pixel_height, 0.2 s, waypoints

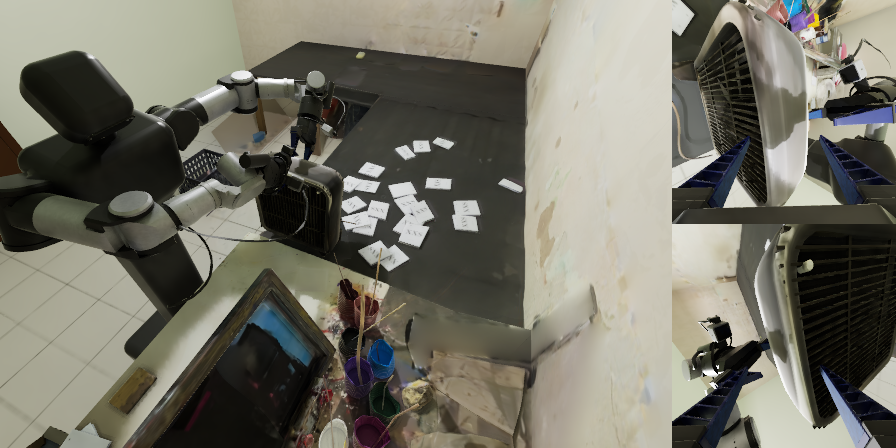R -159 616 893, 38 49 79, -42 85 -33, 103. L -139 625 970, -16 61 -78, -26 -79 -56, 103. Camera 969, 0 70 71, 100 1 0

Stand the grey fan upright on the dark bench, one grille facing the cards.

R292169348504501499500 L299163331496501500500
